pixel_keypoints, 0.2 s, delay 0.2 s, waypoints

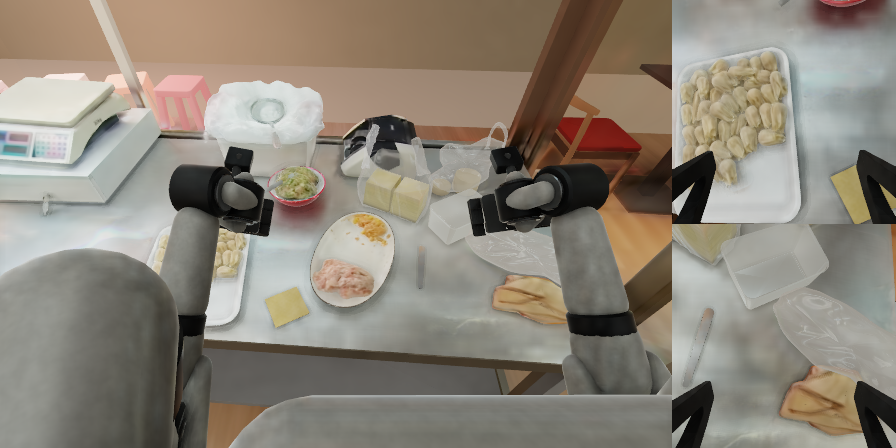R 318 -14 644, 17 12 98, 98 -15 -16, 89. L -193 -13 646, -17 12 98, 98 15 15, 89. Base. Camera 681, 0 -71 -71

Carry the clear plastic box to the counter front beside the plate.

R686474499634495499692482499 L393475499430496499373483500 B519495501
